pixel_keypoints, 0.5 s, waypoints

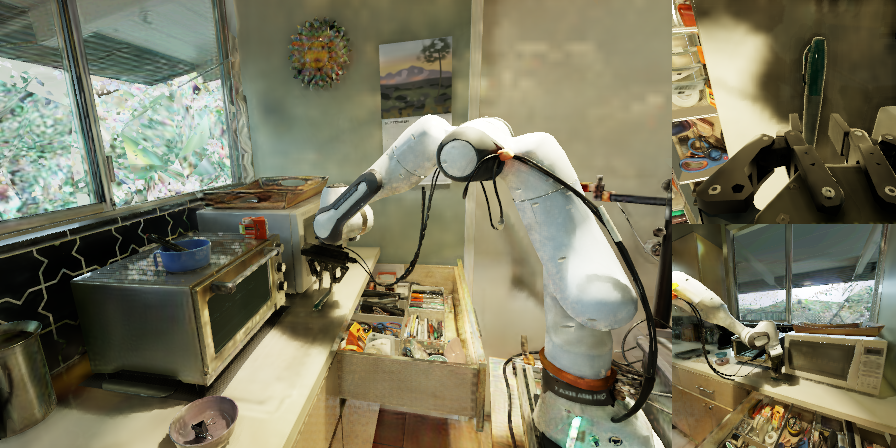R -33 207 1148, -10 93 36, -94 -21 28, 33. Camera 508, -5 -97 -22

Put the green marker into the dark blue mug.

R491562515496613513479605515
